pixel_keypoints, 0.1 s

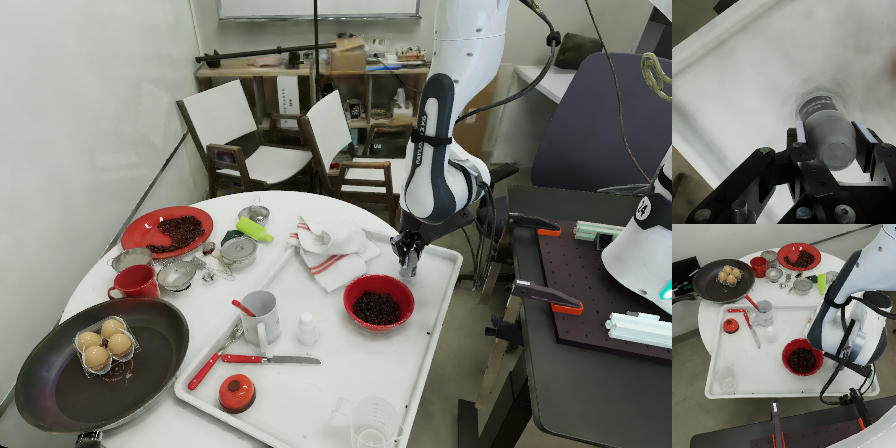R 185 88 981, -1 80 60, -84 32 -43, 35. Camera 731, 0 -80 -59

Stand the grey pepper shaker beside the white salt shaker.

R576471457573531451567535467
